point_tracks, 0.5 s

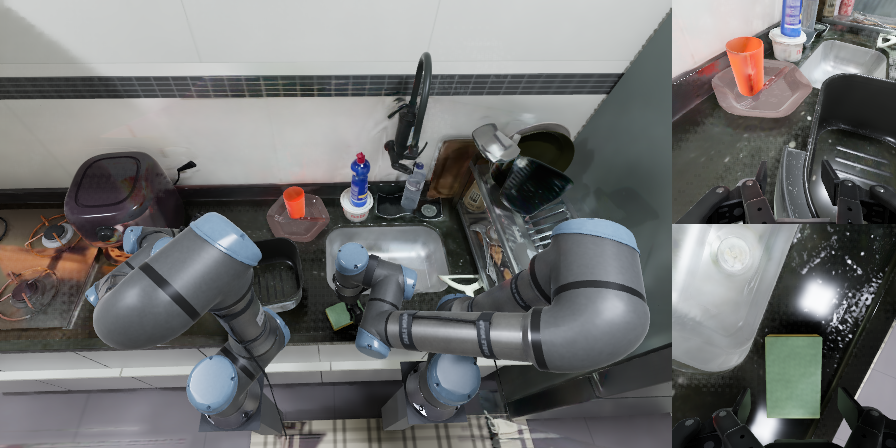R 32 250 1064, -2 56 83, 42 76 -50, 88. L -319 67 1132, 68 8 73, 49 69 -53, 58. Camera 1083, 1 -56 -83
0: (348.4, 290.2, 0.964)
1: (339.1, 291.0, 1.091)
2: (354.4, 321.8, 1.036)
10: (202.6, 243.1, 1.045)
11: (242.1, 253.4, 1.112)
12: (233.9, 236.2, 1.153)

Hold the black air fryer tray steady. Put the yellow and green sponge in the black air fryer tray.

0: (349.5, 292.8, 0.978)
1: (340.3, 293.3, 1.105)
2: (355.5, 323.9, 1.051)
10: (202.4, 243.0, 1.044)
11: (241.9, 253.3, 1.112)
12: (233.7, 236.1, 1.153)
